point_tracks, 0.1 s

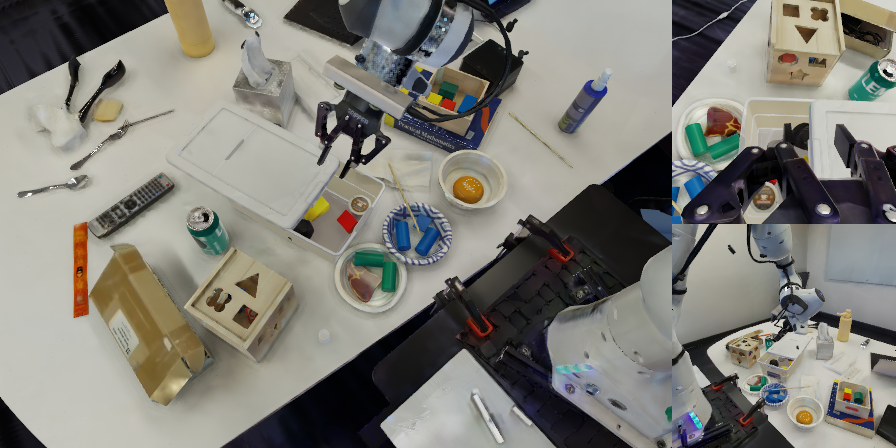R -4 -103 779, -43 79 44, -85 -52 11, 41. Camera 896, 0 -45 -89
0: (364.3, 104.2, 0.726)
1: (348.2, 174.6, 0.776)
2: (318.9, 157.0, 0.783)

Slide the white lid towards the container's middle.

0: (364.6, 107.3, 0.733)
1: (348.4, 176.9, 0.782)
2: (319.5, 159.6, 0.789)
